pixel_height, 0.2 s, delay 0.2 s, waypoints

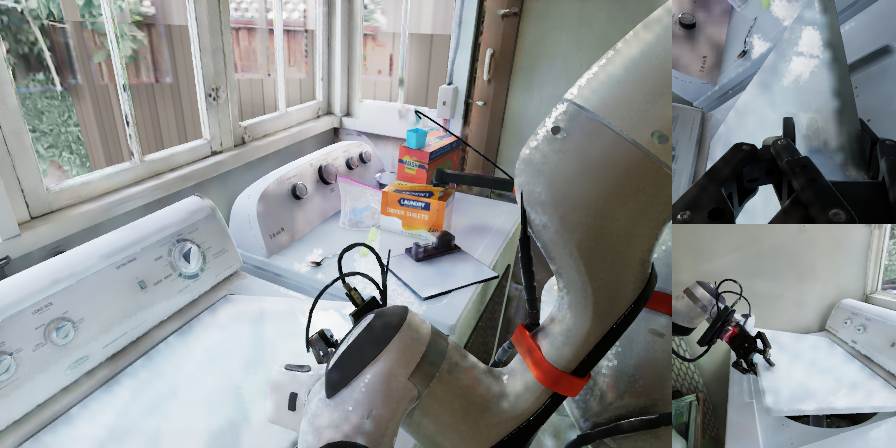R 13 490 533, 1 44 90, 59 72 -36, 46. Camera 606, 0 44 90, 100 0 0

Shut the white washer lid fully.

R344376081507502502501
